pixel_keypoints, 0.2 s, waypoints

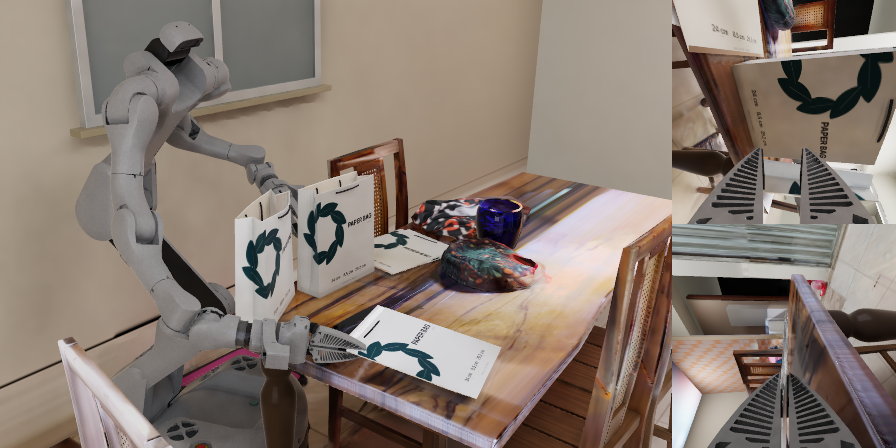R 51 274 1548, 99 14 2, -13 93 35, 6. L -106 8 2100, 42 53 -74, 11 -84 -54, 49. Camera 845, 0 -94 -34

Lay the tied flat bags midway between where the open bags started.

R483676493539681494537694492 L450473500466488499464521501
